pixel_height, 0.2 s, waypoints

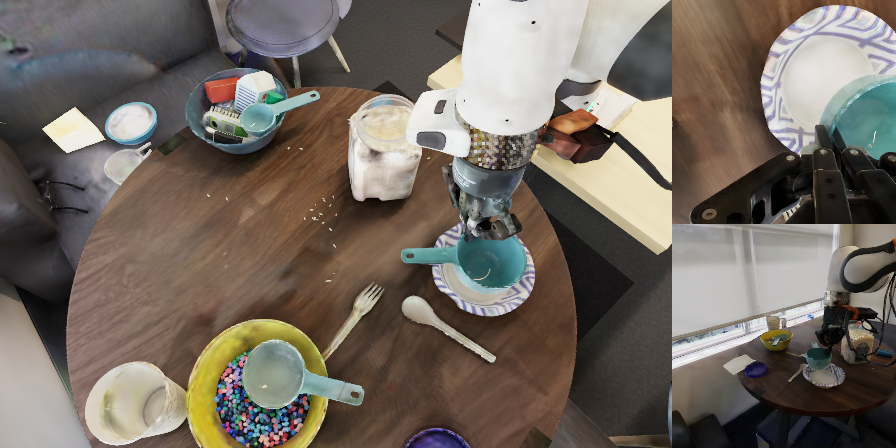R 175 523 260, 9 99 -14, 42 -17 -89, 3. Camera 626, -1 89 46, 100 1 0

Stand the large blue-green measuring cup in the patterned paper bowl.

R476227081500505503497
